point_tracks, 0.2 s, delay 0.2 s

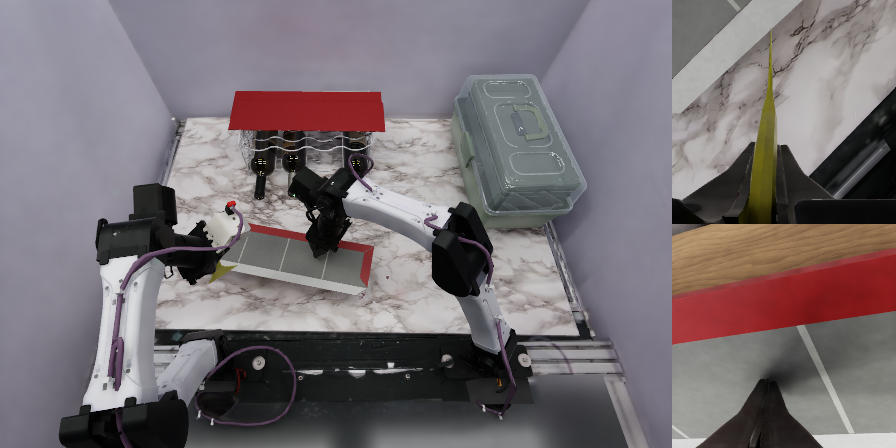R -42 68 845, -12 44 89, 85 51 -13, 0. L -261 87 722, 33 15 93, 59 74 -33, 7. Camera 852, 0 -49 -87
0: (323.2, 231.2, 0.738)
1: (315.4, 249.6, 0.846)
2: (322.3, 253.9, 0.843)
10: (166.9, 262.6, 0.611)
11: (214.9, 270.6, 0.718)
12: (208.8, 260.5, 0.727)

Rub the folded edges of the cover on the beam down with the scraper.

0: (323.4, 233.9, 0.747)
1: (318.2, 252.1, 0.856)
2: (325.0, 256.1, 0.852)
10: (172.4, 278.7, 0.636)
11: (218.9, 284.0, 0.742)
12: (215.0, 276.5, 0.749)
